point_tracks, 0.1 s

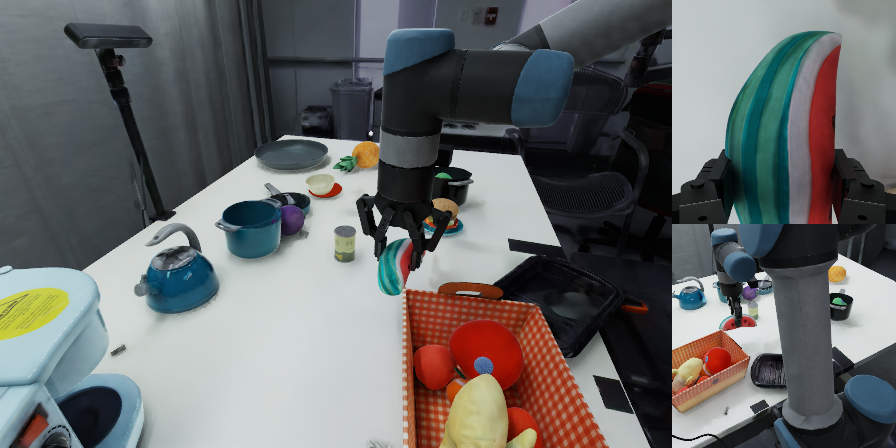R 95 47 544, 1 86 50, 89 22 -40, 43. Camera 425, 0 -86 -50
0: (405.0, 182.7, 0.483)
1: (378.8, 249.6, 0.556)
2: (418.4, 260.2, 0.531)

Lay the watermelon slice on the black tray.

0: (429.3, 140.6, 0.452)
1: (411.1, 220.5, 0.517)
2: (426.9, 223.9, 0.508)
